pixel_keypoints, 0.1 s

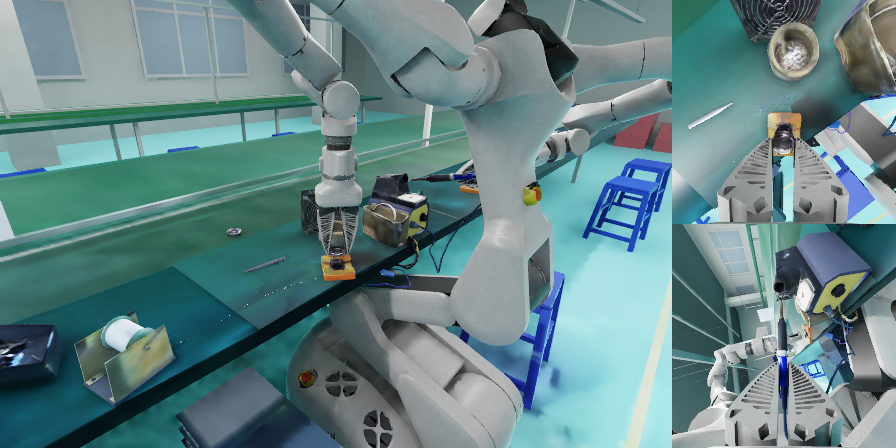R 318 -117 904, -92 31 -24, 25 94 24, 14. L 3 56 860, -1 91 41, 99 -5 12, 39. Camera 462, 1 -91 -40

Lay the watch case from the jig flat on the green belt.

R666409499626421500627432496 L502464500512534500490536501
